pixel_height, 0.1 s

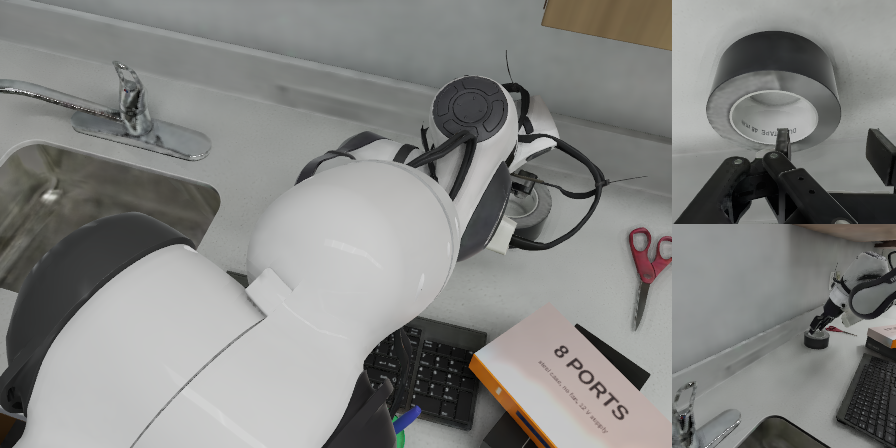R 210 718 610, 25 85 47, -88 0 47, 57. Camera 808, 0 80 59, 100 0 0

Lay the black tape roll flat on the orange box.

R484177083500500500499
